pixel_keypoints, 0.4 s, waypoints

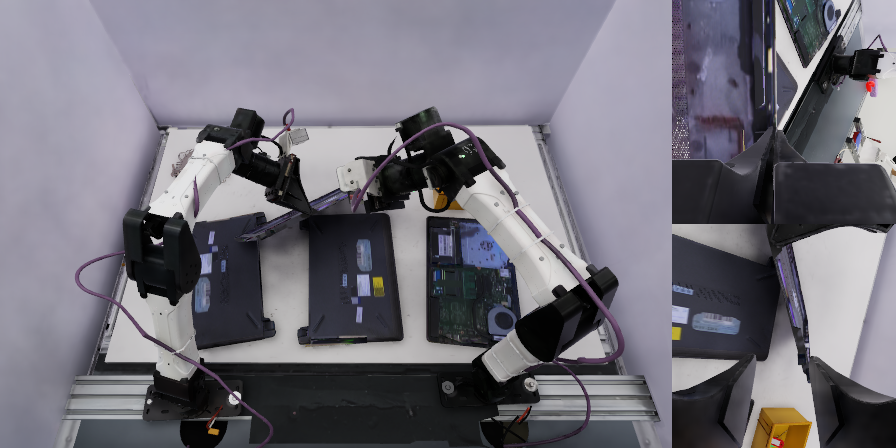R 63 -65 816, -68 17 71, -20 -98 4, 46. L -61 -36 906, 85 34 39, 44 -5 -90, 3. Camera 950, -3 -53 -85

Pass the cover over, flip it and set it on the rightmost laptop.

R552419567513471559498423545 L415435467473462461471463456
